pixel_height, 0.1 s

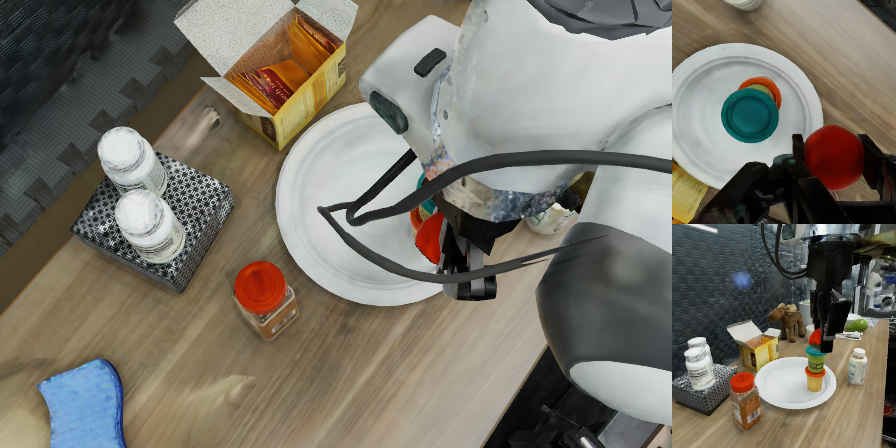R 90 574 183, -3 100 -1, 1 -1 -100, 38. Camera 736, 0 95 32, 100 0 0

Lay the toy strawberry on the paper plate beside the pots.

R395194156501491497462
